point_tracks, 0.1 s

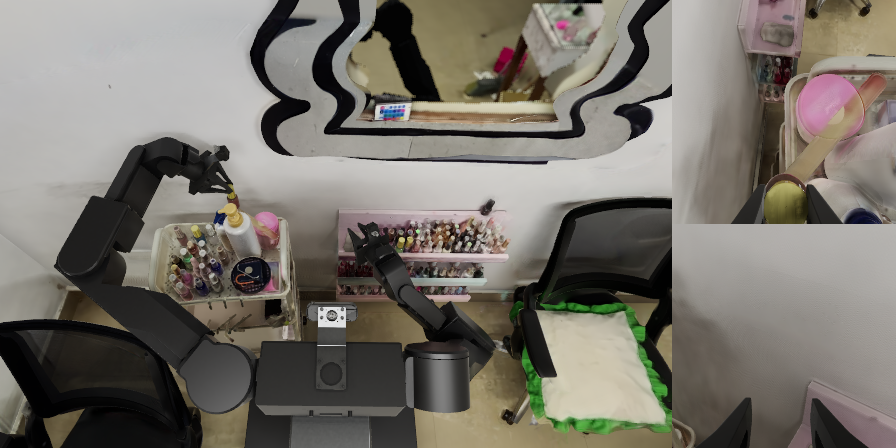R 54 15 1149, -51 -63 59, 85 -45 27, 30. L -278 -95 1062, 62 37 69, 10 84 -54, 19. Camera 1218, 1 -53 -85
0: (380.0, 258.5, 1.079)
1: (347.7, 233.4, 1.143)
2: (362.8, 225.3, 1.156)
10: (187.3, 165.3, 0.980)
11: (227.6, 193.1, 1.052)
12: (228.2, 181.1, 1.073)

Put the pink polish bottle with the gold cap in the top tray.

0: (374.9, 279.0, 1.095)
1: (351.5, 248.1, 1.169)
2: (368.2, 243.6, 1.178)
10: (161.0, 173.4, 0.965)
11: (205.0, 194.5, 1.048)
12: (204.1, 186.6, 1.061)
